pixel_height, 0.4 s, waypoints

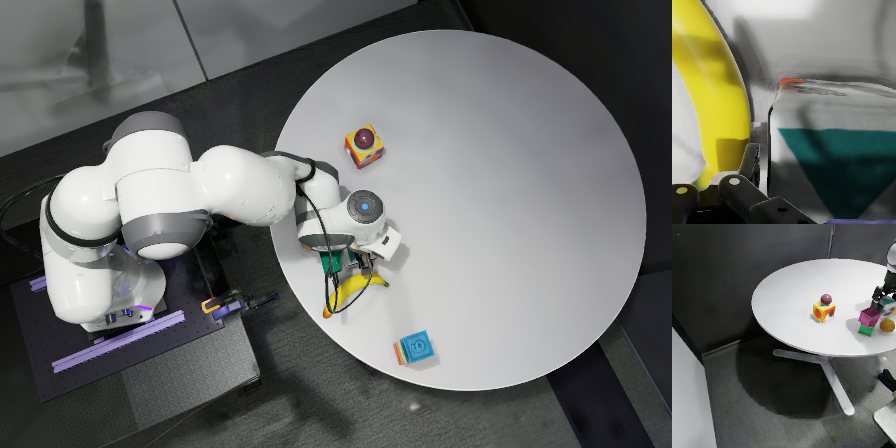R 61 1368 321, 0 100 -1, -23 1 97, 88. Camera 1423, 0 96 27, 100 0 0

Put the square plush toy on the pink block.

R361248051501500500448
